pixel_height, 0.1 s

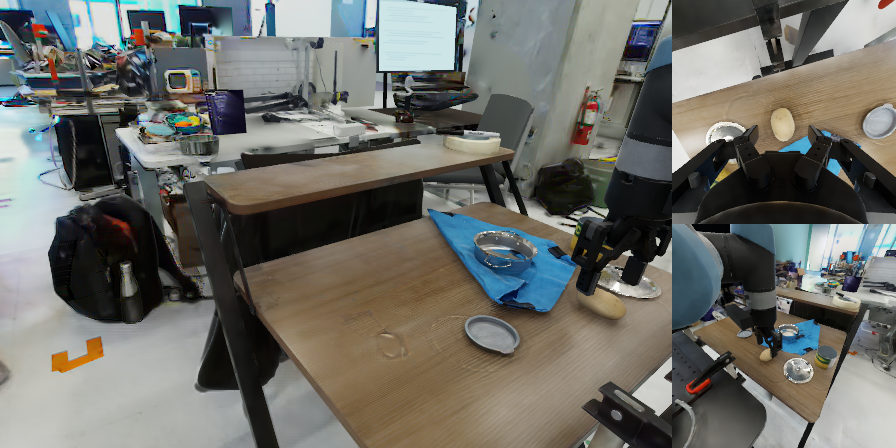R 383 289 463, 1 100 0, -94 1 -33, 76. Camera 340, 2 43 90, 100 -4 0

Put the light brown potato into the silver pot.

R603296026500496500501
